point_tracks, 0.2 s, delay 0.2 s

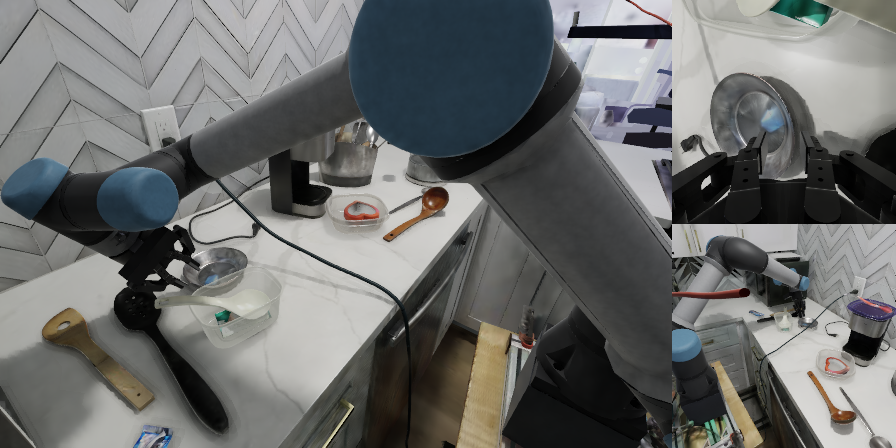R -296 97 638, 27 50 82, -50 80 -33, 30. Camera 472, 3 -86 -52
0: (138.6, 245.7, 0.540)
1: (193.6, 262.4, 0.646)
2: (176.9, 284.1, 0.630)

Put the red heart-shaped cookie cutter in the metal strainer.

0: (127.3, 232.4, 0.518)
1: (185.9, 252.1, 0.625)
2: (168.3, 274.1, 0.608)
